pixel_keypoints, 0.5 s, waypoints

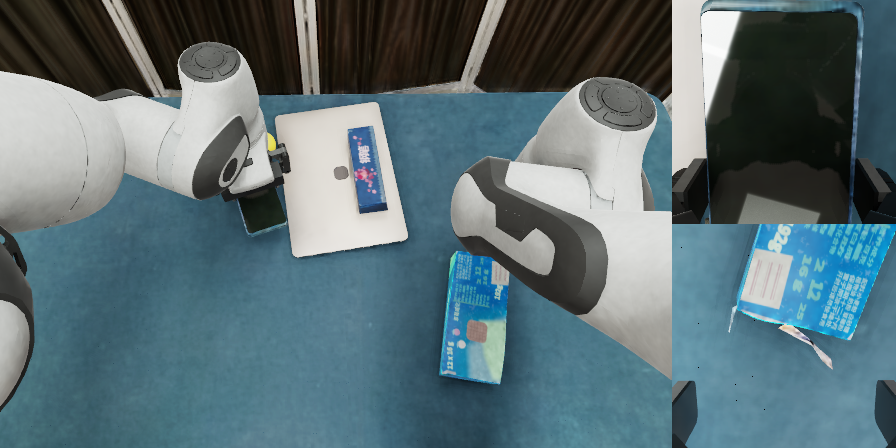R 259 1 770, 0 35 94, -99 11 -4, 85. L -143 -64 877, 0 37 93, -94 31 -12, 69. Camera 866, -1 -38 -93

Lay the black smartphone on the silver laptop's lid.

R697454500 L451364521444423522471415514
